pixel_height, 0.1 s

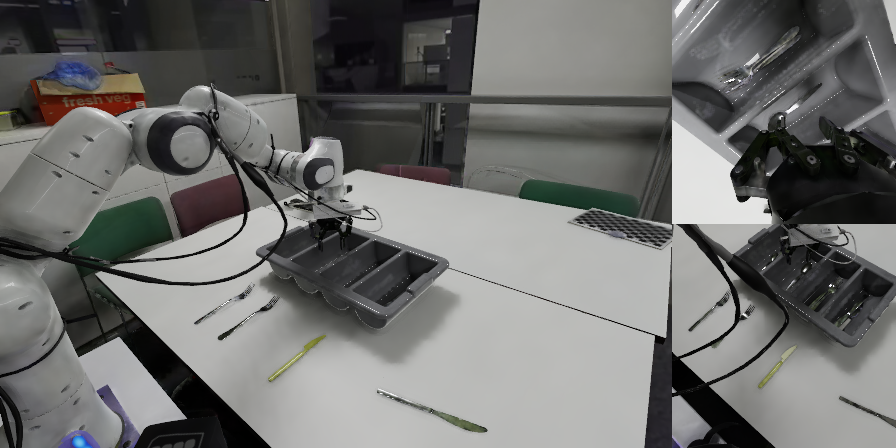R -47 534 977, -3 100 -2, -98 -3 -18, 60. Camera 639, -3 42 91, 100 6 0

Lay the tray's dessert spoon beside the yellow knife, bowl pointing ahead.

R332259068501503498499
